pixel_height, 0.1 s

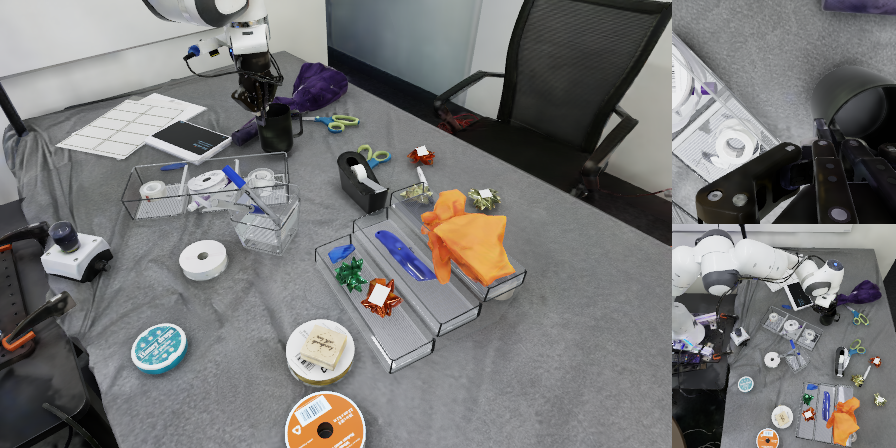R -181 462 894, 1 100 -2, 57 1 82, 4. Camera 572, -2 66 75, 100 3 0

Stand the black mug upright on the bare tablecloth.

R266122100502498502496
